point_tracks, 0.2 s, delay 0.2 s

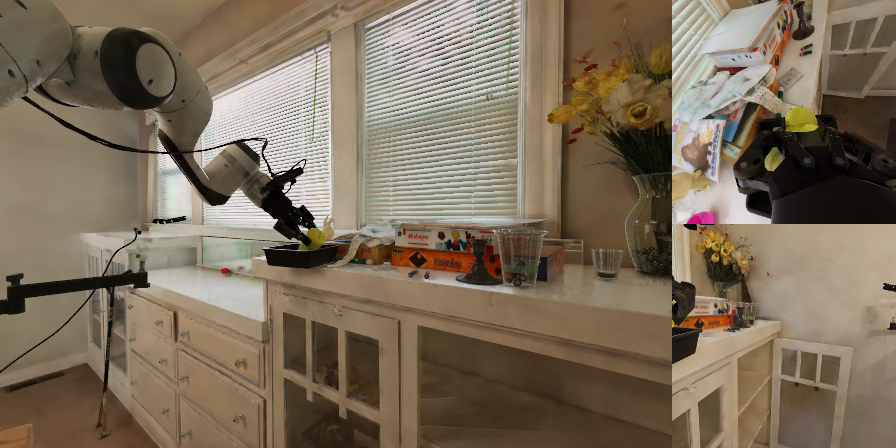R -65 38 920, 74 67 -7, -42 37 -83, 57. Camera 152, -1 -100 -4
0: (281.8, 209.1, 0.928)
1: (319.1, 232.3, 0.952)
2: (306.0, 243.4, 0.888)

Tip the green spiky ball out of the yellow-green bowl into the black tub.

0: (293.3, 200.4, 0.913)
1: (323.7, 231.2, 0.926)
2: (315.0, 238.0, 0.904)
